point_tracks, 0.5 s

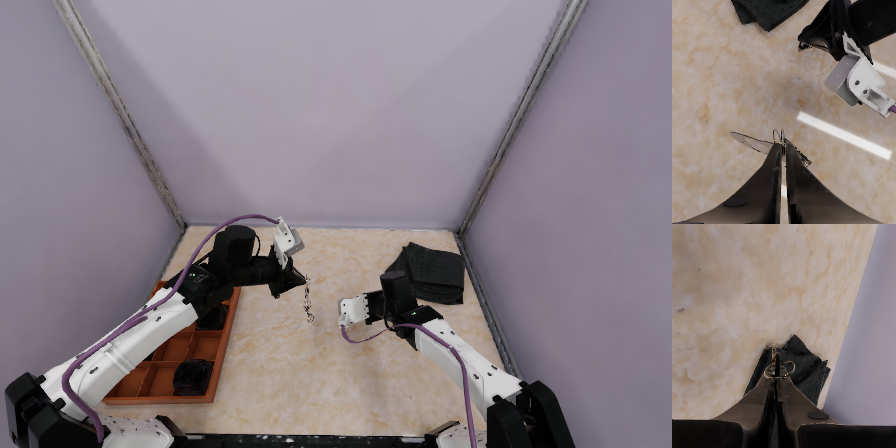R 114 210 814, -40 4 92, -9 -100 0, 4. L -81 130 672, 83 3 56, 43 61 -66, 2. Camera 857, 2 -70 -71
0: (400.5, 305.9, 0.704)
1: (375.8, 300.6, 0.814)
2: (375.0, 292.3, 0.814)
10: (252.5, 282.7, 0.605)
11: (303.9, 281.7, 0.665)
12: (300.7, 274.9, 0.679)

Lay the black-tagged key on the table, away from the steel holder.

0: (397.6, 312.9, 0.728)
1: (383.3, 320.6, 0.833)
2: (381.2, 313.8, 0.840)
10: (274.4, 269.1, 0.634)
11: (314.5, 278.1, 0.712)
12: (311.6, 272.1, 0.725)
